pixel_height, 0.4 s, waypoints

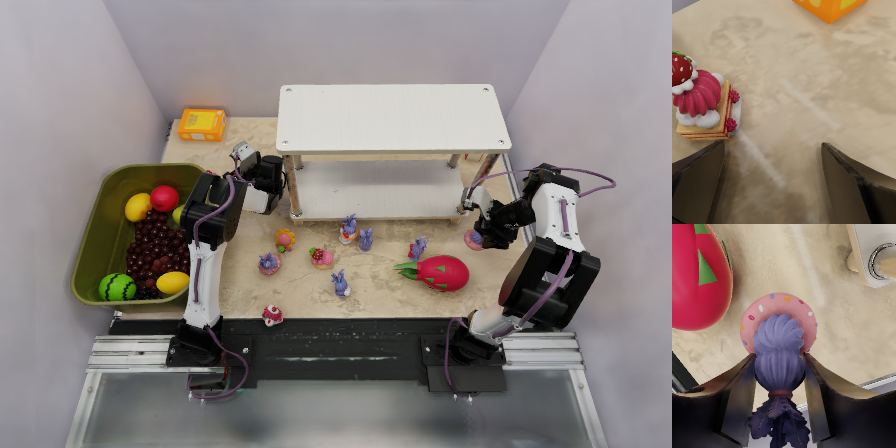R 386 831 425, -39 90 17, 38 -1 92, 39. L -296 934 680, -73 26 63, 66 5 75, 80. Camera 954, 1 87 49, 100 -1 0

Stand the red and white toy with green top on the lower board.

R504237134501579505461 L229185026490487506499
